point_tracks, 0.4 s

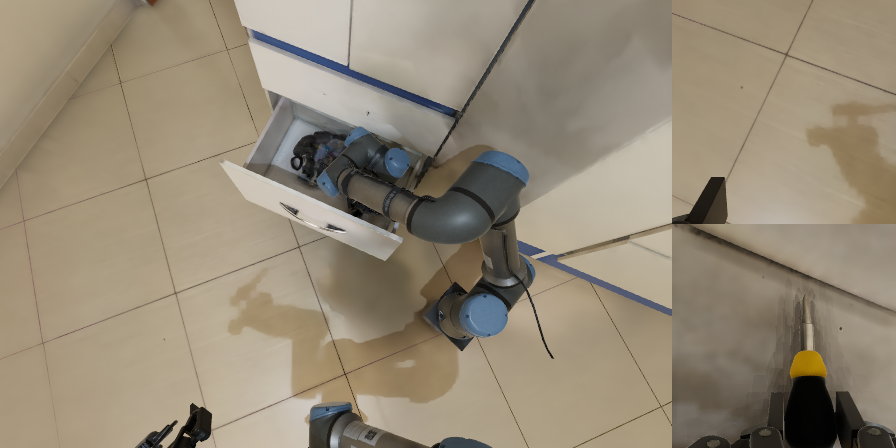R 73 -41 1228, -33 46 83, -94 -18 -28, 29. L -318 400 687, -38 -11 92, 71 -67 21, 88. Camera 1269, 0 -26 -97
0: (370.5, 194.9, 1.129)
1: (362.8, 213.8, 1.235)
2: (350.2, 211.3, 1.221)
10: (173.2, 471.2, 0.577)
11: (197.9, 403.5, 0.698)
12: (154.5, 446.5, 0.676)

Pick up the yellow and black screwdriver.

0: (371.8, 194.9, 1.130)
1: (357.5, 211.1, 1.232)
2: (352.6, 208.9, 1.227)
